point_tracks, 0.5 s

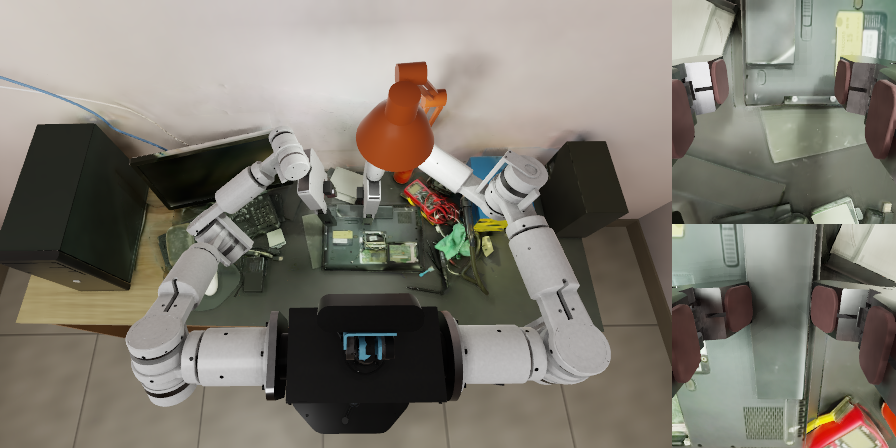R 109 -47 1411, -2 34 94, 5 -94 34, 45. L -14 -54 1362, 28 37 89, -4 93 -37, 101. Camera 1338, -1 -38 -93
0: (368.5, 198.3, 1.298)
1: (365.1, 219.5, 1.400)
2: (365.5, 203.4, 1.422)
10: (321.6, 194.3, 1.256)
11: (331.3, 224.7, 1.340)
12: (332.8, 193.7, 1.385)

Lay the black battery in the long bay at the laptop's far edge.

0: (369.1, 198.0, 1.298)
1: (365.7, 219.8, 1.399)
2: (365.9, 202.6, 1.423)
10: (321.0, 194.2, 1.256)
11: (330.5, 224.4, 1.341)
12: (331.9, 193.5, 1.385)
